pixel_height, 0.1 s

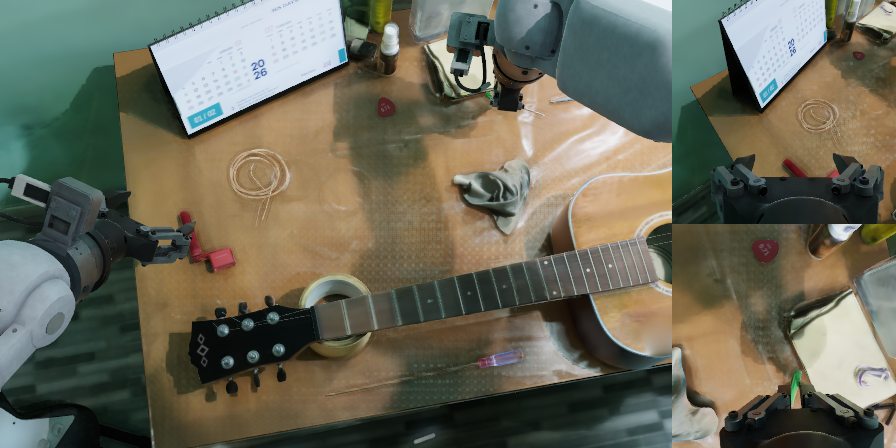R 224 1066 543, 3 98 21, 13 -21 97, 10. L -210 966 342, 26 79 55, 90 0 -43, 89. Camera 1092, 0 95 32, 100 0 0

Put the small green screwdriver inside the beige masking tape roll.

R501090055501500500490 L161210126500500500501
